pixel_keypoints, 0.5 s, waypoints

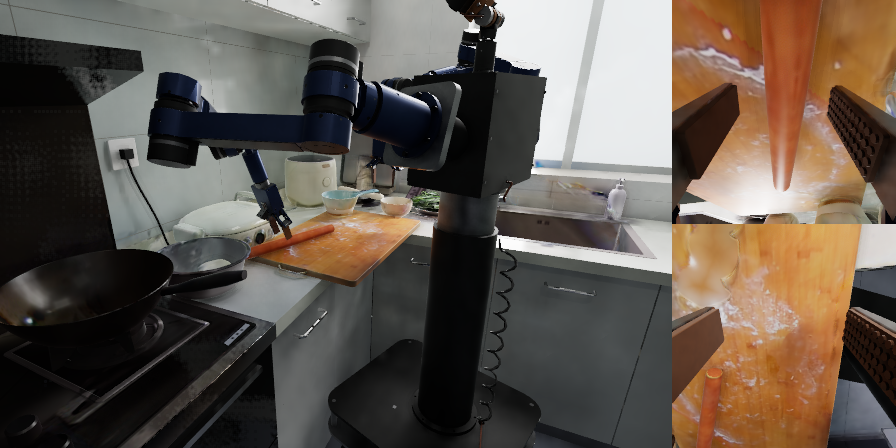R 174 -148 1375, 0 94 33, 86 17 -48, 71. L -173 31 1211, 25 81 53, -68 -24 69, 57. Camera 490, 0 -95 -32

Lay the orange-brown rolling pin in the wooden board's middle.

R549391500535438502560442498 L438479515443519517459529512
